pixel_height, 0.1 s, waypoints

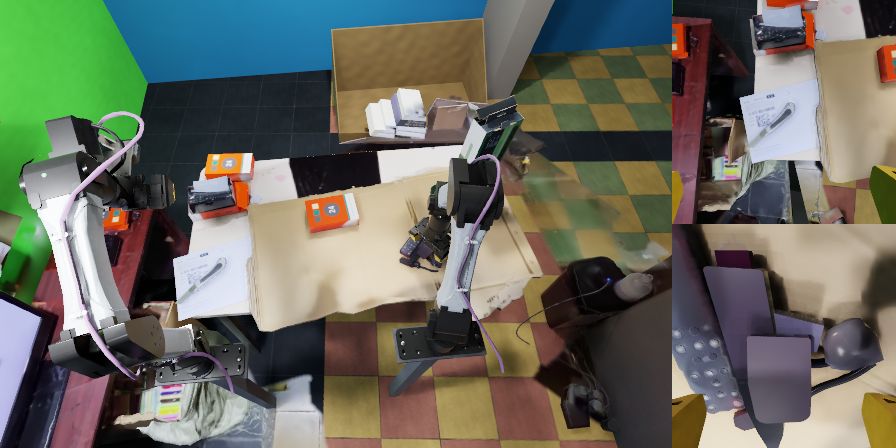R 263 1068 532, -3 100 -3, 67 0 -74, 76. L -405 624 430, -7 88 48, 99 2 11, 93. Camera 1136, -2 86 50, 100 2 0

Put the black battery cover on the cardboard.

R427249055502499498499
